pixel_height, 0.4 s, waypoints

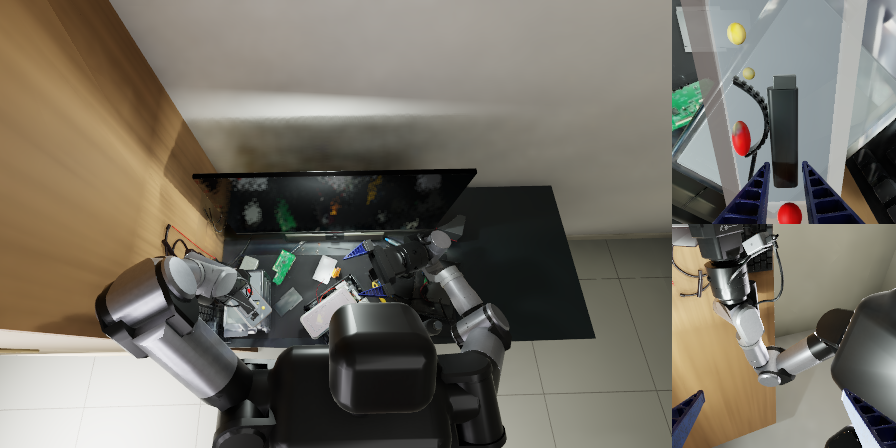R 50 913 211, -90 -26 -35, 36 0 -93, 103. L -307 1072 197, 0 100 0, -72 0 -69, 27. Camera 1253, 0 93 37, 100 0 0

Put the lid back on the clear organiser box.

R354276340500500500501 L237293235501500499525
